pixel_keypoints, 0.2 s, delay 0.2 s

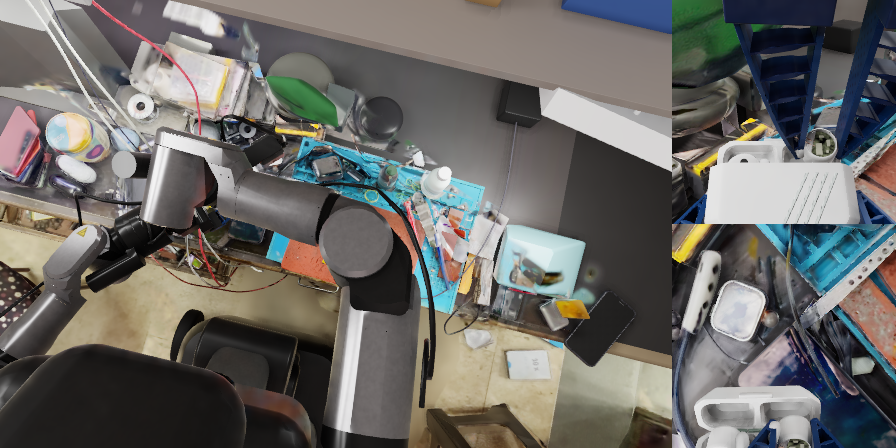R -160 -83 861, 18 -9 98, 56 83 -2, 15. L -193 -81 886, 85 -51 16, 52 85 -10, 61. Camera 942, 1 -12 -99

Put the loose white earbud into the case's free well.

R387439506410432505417445505 L346484500407450502396425498
